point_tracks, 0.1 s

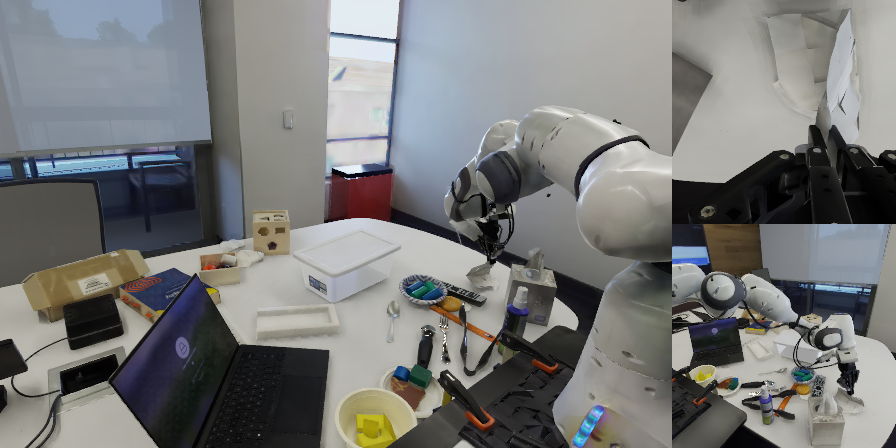R 525 122 1321, 25 88 41, -25 -35 90, 8. Camera 662, 4 -93 -36
0: (487.8, 229.1, 1.271)
1: (493.7, 261.8, 1.308)
2: (488.6, 258.1, 1.334)

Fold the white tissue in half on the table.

0: (490.0, 243.5, 1.269)
1: (494.8, 276.6, 1.302)
2: (491.5, 273.8, 1.322)
